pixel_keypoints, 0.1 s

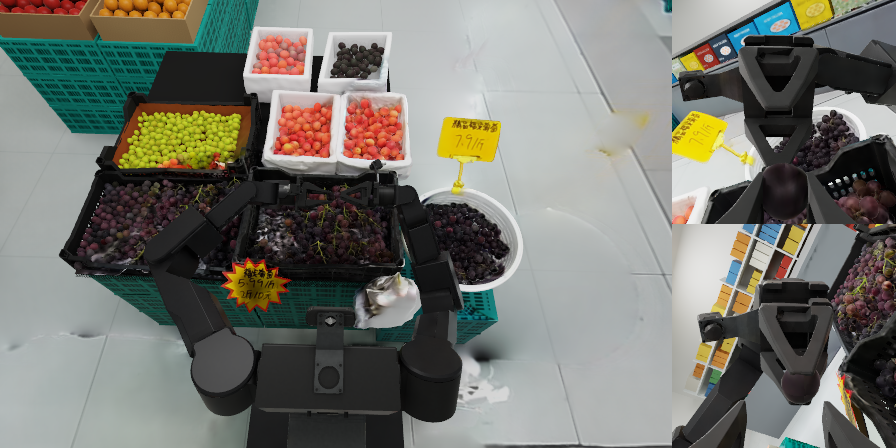R 24 -80 1024, -100 -2 -2, -2 9 100, 41. L -21 -75 1034, 100 4 2, -4 99 -11, 22. Camera 1181, 2 -51 -86

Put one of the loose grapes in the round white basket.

R551459501509455507508461498 L450455495492465496493448494
